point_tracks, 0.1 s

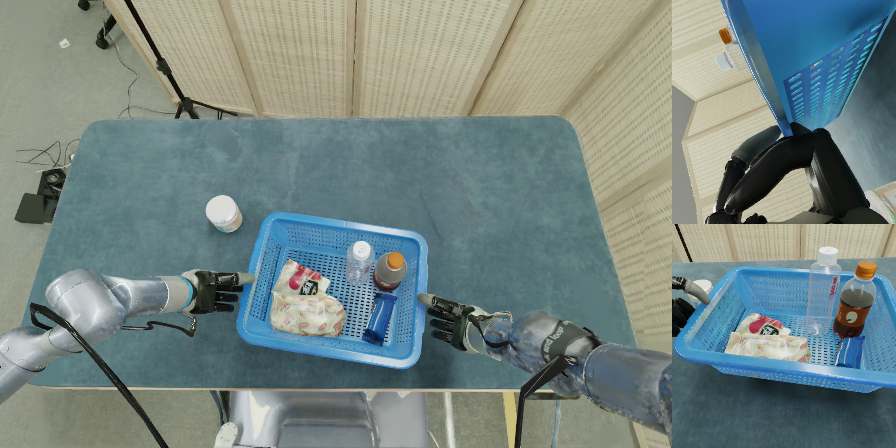R 161 140 697, -56 -68 48, 41 28 87, 8, tips -26 104 104, -50 116 133, -44 86 82, -52 85 64, -65 83 51. L -161 108 712, 82 -46 35, -31 16 94, 8, tips 19 96 108, 50 109 135, 48 82 96, 54 78 73, 64 80 57. Camera 846, 0 -37 -93
0: (465.2, 349.1, 0.640)
1: (418.2, 296.0, 0.685)
2: (421.2, 297.4, 0.709)
3: (-0.026, 0.104, 0.104)
4: (-0.050, 0.116, 0.133)
5: (-0.044, 0.086, 0.082)
6: (-0.052, 0.085, 0.064)
7: (-0.065, 0.083, 0.051)
10: (196.3, 311.7, 0.670)
11: (253.8, 278.9, 0.725)
12: (255.1, 278.6, 0.699)
13: (0.019, 0.096, 0.108)
14: (0.050, 0.109, 0.135)
15: (0.048, 0.082, 0.096)
16: (0.054, 0.078, 0.073)
17: (0.064, 0.080, 0.057)

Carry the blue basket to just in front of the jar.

0: (434.7, 347.9, 0.640)
1: (388.5, 296.4, 0.687)
2: (391.4, 297.3, 0.705)
3: (-0.027, 0.103, 0.105)
10: (165.3, 319.7, 0.664)
11: (224.4, 284.0, 0.717)
12: (224.6, 283.7, 0.698)
